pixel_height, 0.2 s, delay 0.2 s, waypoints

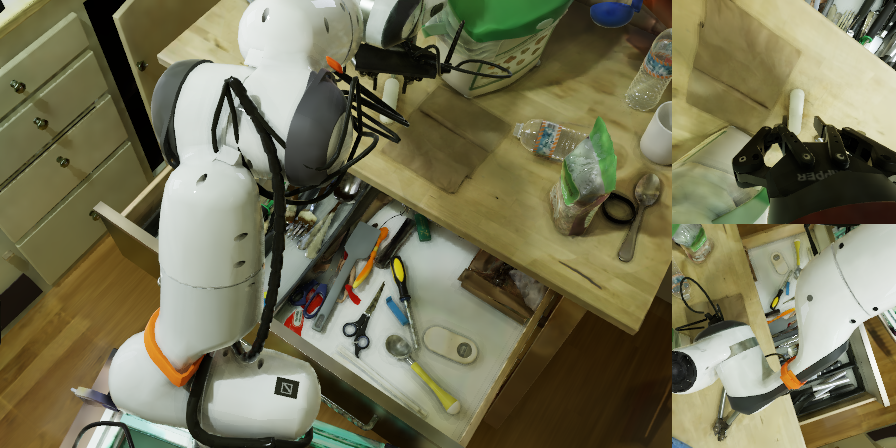R 103 969 879, 1 100 5, -99 0 15, 52. Camera 1032, 0 86 51, 100 0 0

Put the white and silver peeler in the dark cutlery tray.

R390100019500500500501
